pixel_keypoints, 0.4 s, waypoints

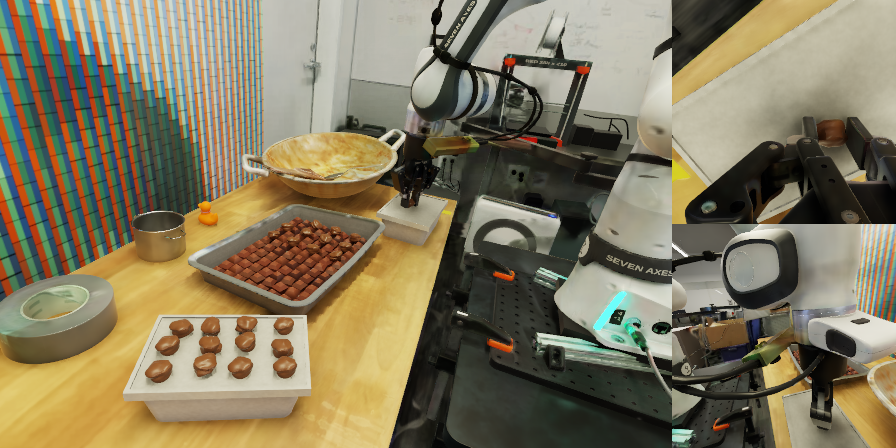R 181 -55 934, -9 90 43, -84 16 -51, 24. Camera 414, 9 -90 -43

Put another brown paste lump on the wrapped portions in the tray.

R583382491580454489569456493
